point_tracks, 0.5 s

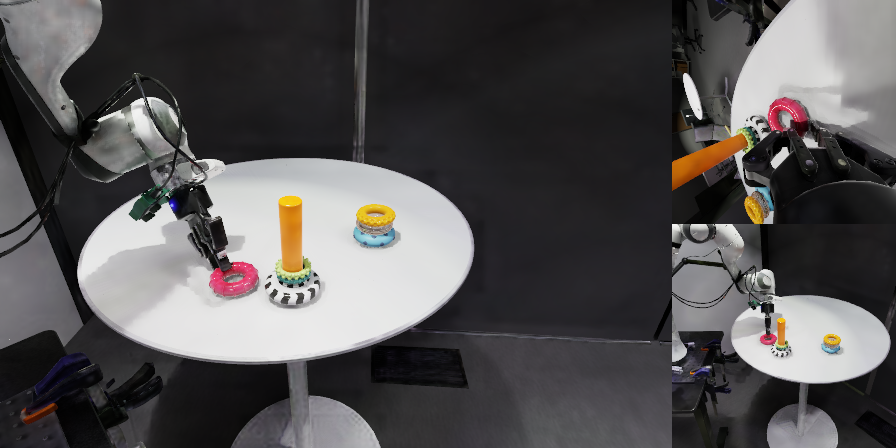R -227 84 797, 42 91 3, -57 24 78, 28. Camera 482, 0 -88 -48
0: (195.2, 211.3, 0.794)
1: (225.7, 264.2, 0.779)
2: (217.1, 268.2, 0.816)

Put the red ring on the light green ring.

0: (187.1, 152.3, 0.749)
1: (217.2, 208.5, 0.740)
2: (213.7, 211.8, 0.756)
